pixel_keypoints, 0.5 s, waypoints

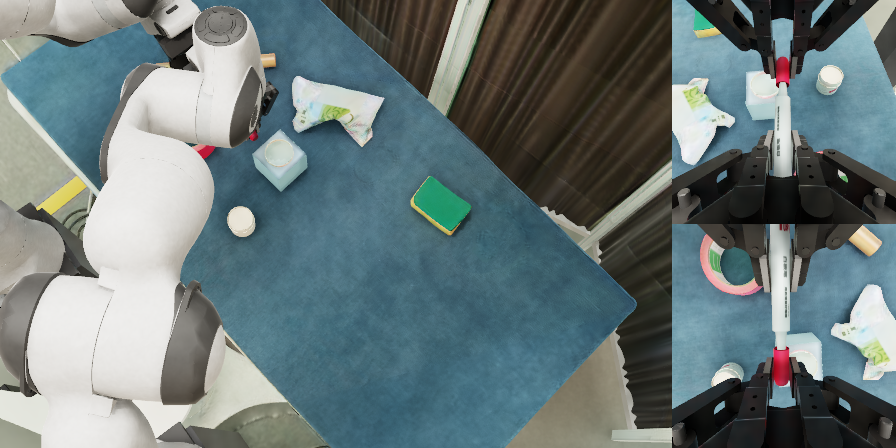R -150 -165 1294, 0 28 96, 77 -61 18, 14. L -208 -228 1326, 40 68 61, -77 61 -18, 16. Camera 1364, 0 -28 -96

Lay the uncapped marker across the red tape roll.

R418323502420374503429364501 L330218513361307513370297511
